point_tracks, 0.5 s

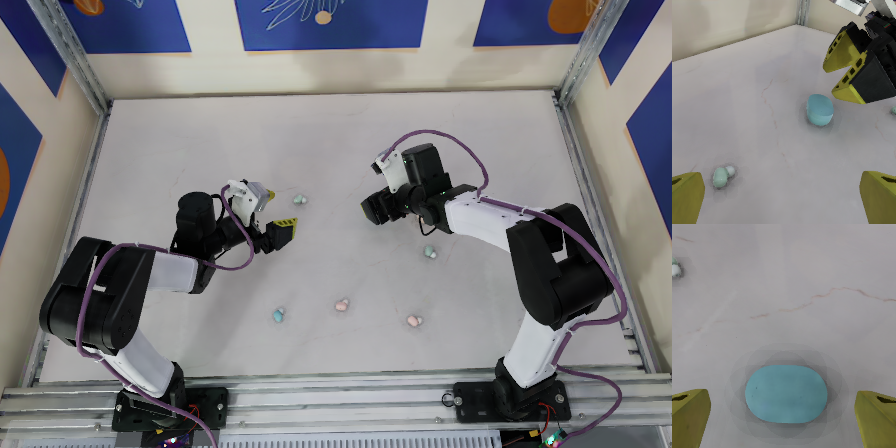R 100 -60 1059, -42 -11 90, 80 -51 31, 73. L -107 -29 993, 79 -38 48, 60 63 -48, 76. Camera 959, -2 -51 -86
0: (415.8, 199.4, 0.951)
1: (366.1, 206.6, 1.044)
2: (400.3, 184.7, 1.073)
10: (227.5, 233.1, 0.935)
11: (295.6, 224.7, 0.970)
12: (268.8, 194.5, 1.016)

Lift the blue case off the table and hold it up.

0: (413.3, 205.3, 0.968)
1: (365.5, 211.8, 1.063)
2: (400.1, 190.3, 1.091)
10: (227.5, 233.1, 0.935)
11: (295.5, 224.6, 0.970)
12: (268.9, 194.7, 1.016)
